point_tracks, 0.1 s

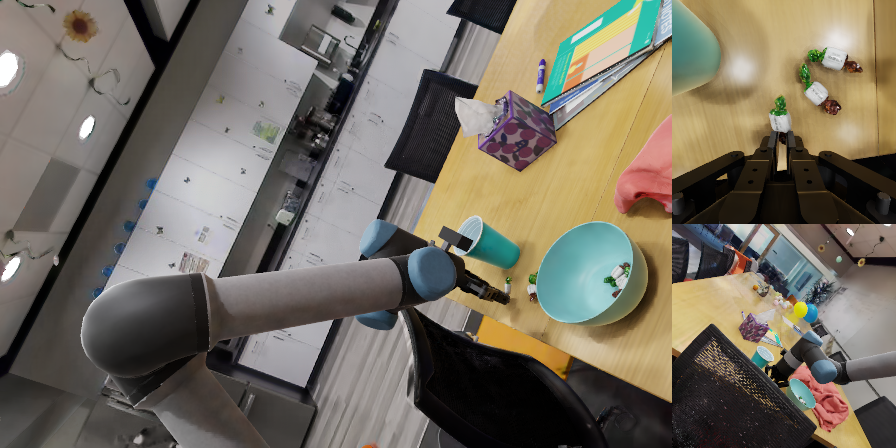R 328 145 843, 89 42 20, 13 19 -97, 7. Camera 568, -89 -41 -21
0: (448.8, 272.5, 0.819)
1: (494.7, 293.3, 0.857)
2: (501.6, 298.1, 0.830)

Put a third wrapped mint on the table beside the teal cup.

0: (452.3, 274.3, 0.820)
1: (498.9, 295.8, 0.854)
2: (504.0, 299.4, 0.835)
